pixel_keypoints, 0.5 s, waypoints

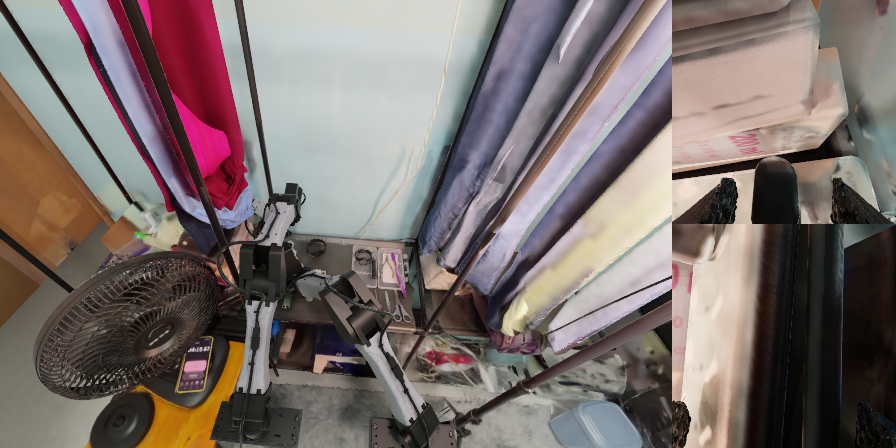R -254 146 975, -69 -5 72, 55 62 57, 77. L -270 17 975, -73 24 64, 31 -72 62, 46. Camera 843, 4 -69 -72

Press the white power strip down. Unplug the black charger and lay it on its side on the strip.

R446571502420549504436569499 L444503529428508522420525527
